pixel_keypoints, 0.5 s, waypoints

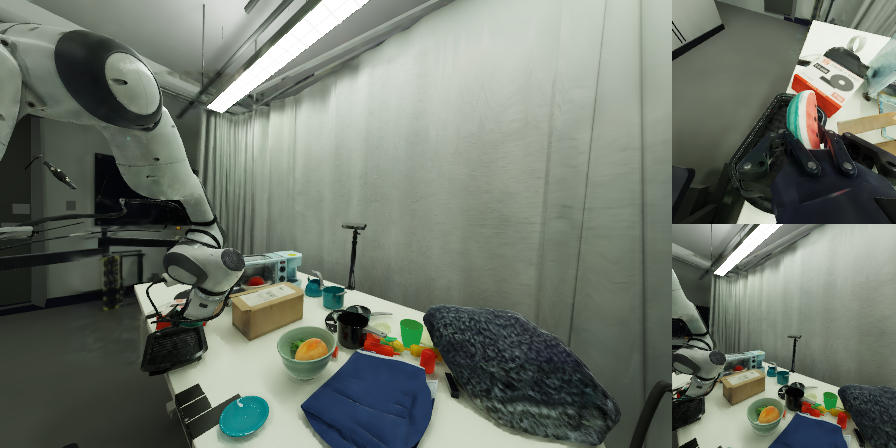R -497 313 684, -66 64 39, 43 -10 90, 45. Camera 449, 3 -100 -4

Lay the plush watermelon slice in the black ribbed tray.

R355642479337667517346661463
